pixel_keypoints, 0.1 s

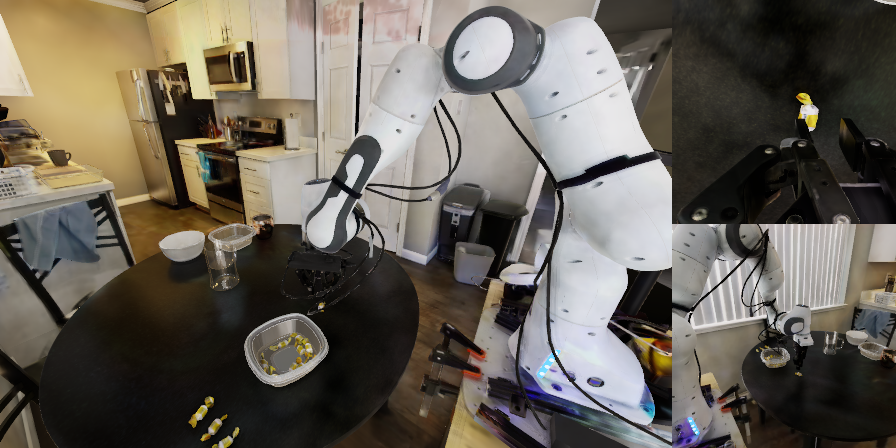R -51 209 811, -2 91 41, -99 -7 12, 28. Camera 578, 0 -91 -41

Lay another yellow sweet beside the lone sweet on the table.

R480545441492594465472599440
